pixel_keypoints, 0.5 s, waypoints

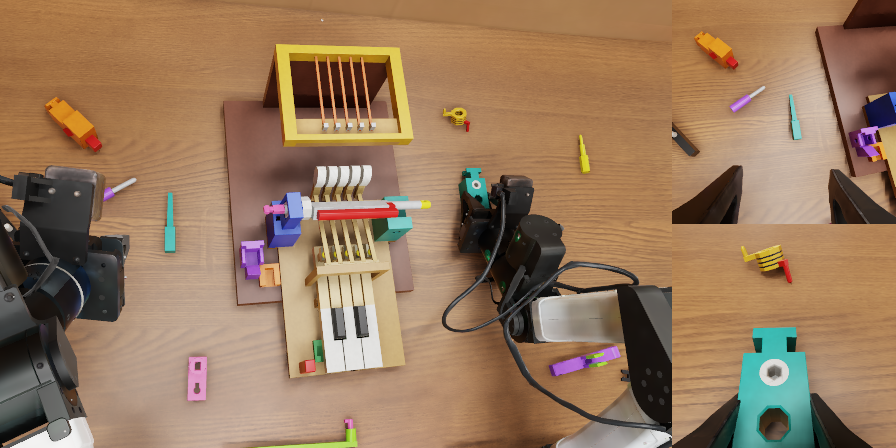R 227 -39 962, -18 -68 71, 97 0 24, 34. L -238 18 590, -2 -38 93, 99 11 6, 46. Camera 860, 23 -28 -93

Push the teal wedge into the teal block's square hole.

R693474429639427454647434451 L293635712341555677278551666
